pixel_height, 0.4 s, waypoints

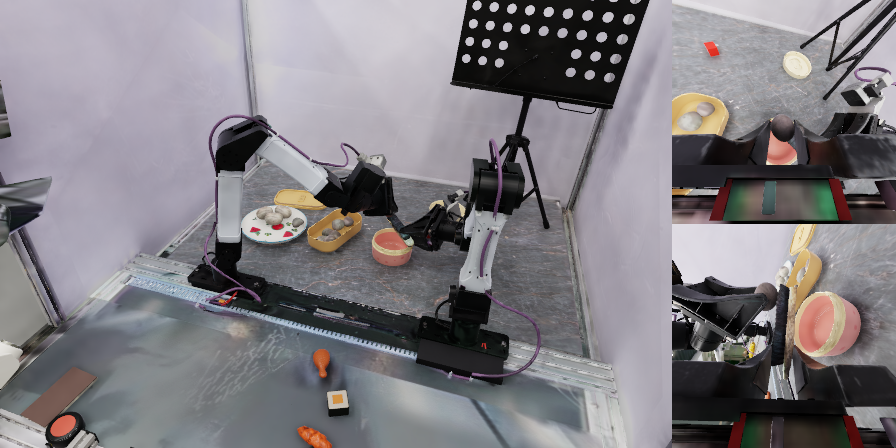R 193 709 1012, -80 16 58, 34 92 21, 32. L 149 672 1082, 54 35 77, 84 -31 -44, 35. Camera 817, 0 56 83, 100 0 0

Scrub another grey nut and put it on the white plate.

R407230113502500500468 L396219141500513503465
